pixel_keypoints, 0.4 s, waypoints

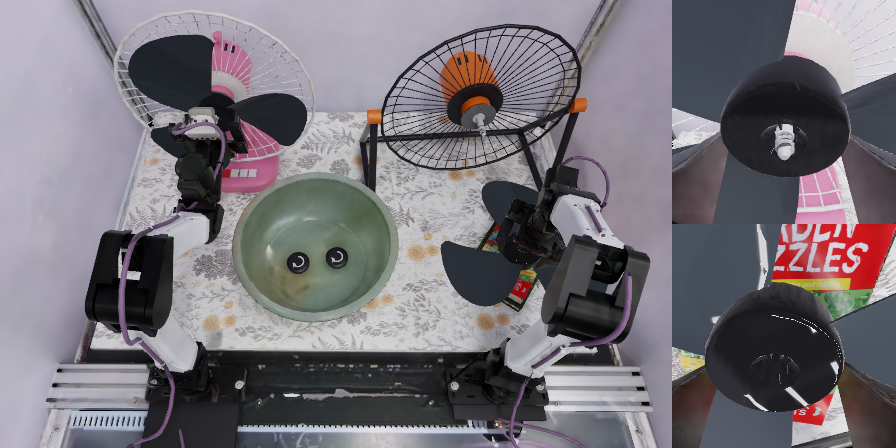R 422 66 1003, 12 30 95, 88 41 -24, 87. L -255 -222 942, -2 -95 32, 100 -2 0, 84. Camera 966, -1 -51 -86

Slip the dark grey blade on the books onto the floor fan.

R701519497660522497706552502 L378422500396345500367346500
